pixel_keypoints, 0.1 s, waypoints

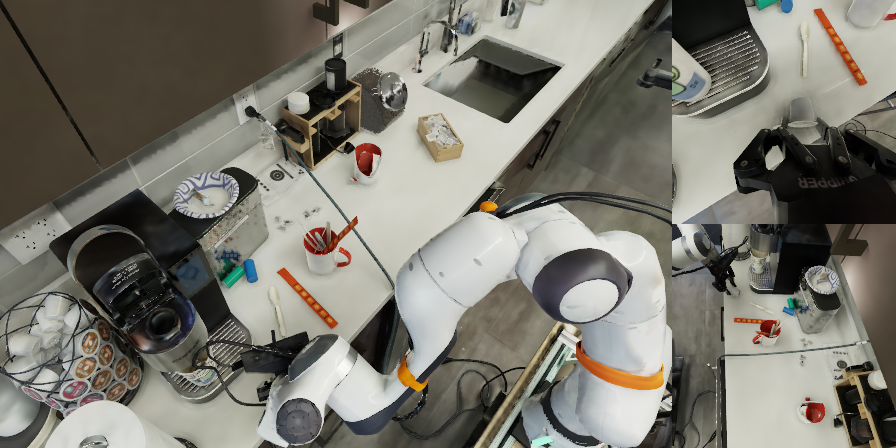R -109 346 966, -16 14 98, 94 -27 19, 56. Camera 999, -1 -62 -79

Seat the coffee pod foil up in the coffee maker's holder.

R456744498446730503461722495
